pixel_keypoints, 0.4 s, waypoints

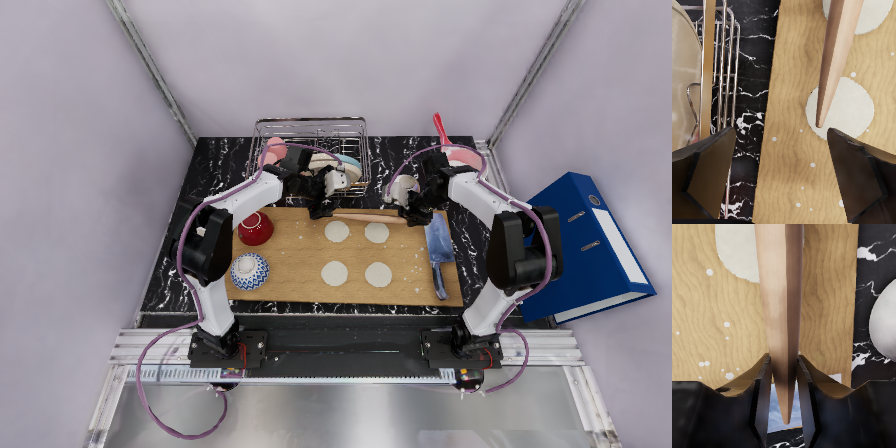R 223 -12 900, -44 34 83, 12 -90 42, 21. L -20 -67 902, 71 16 69, 11 93 -34, 77. Camera 854, -1 -51 -86

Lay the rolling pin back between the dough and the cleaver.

R604493465574515478577503472 L439455472469501474468455491
